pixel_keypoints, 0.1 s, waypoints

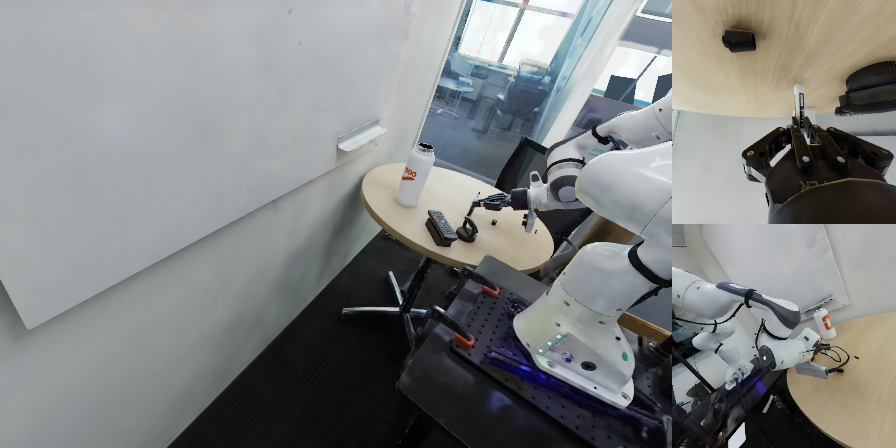R 513 -74 1189, -81 6 58, -52 38 -77, 16. Camera 581, 19 -81 -55

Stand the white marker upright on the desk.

R676468505640471500639474510
